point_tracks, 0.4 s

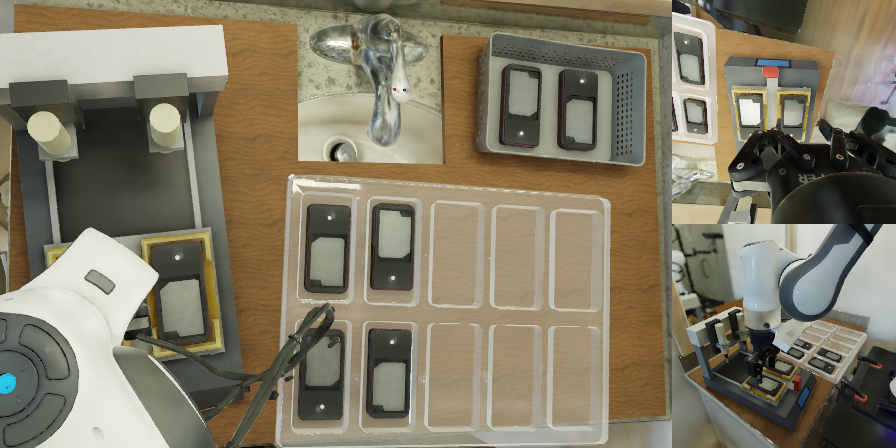R -251 98 678, -25 6 97, -96 13 -26, 69. Camera 868, 23 -7 -97
0: (61.1, 337.8, 0.562)
1: (124.4, 317.8, 0.689)
2: (27.0, 333.4, 0.666)

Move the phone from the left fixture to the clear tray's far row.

0: (69.0, 313.3, 0.597)
1: (130.6, 301.1, 0.724)
2: (38.2, 313.5, 0.703)
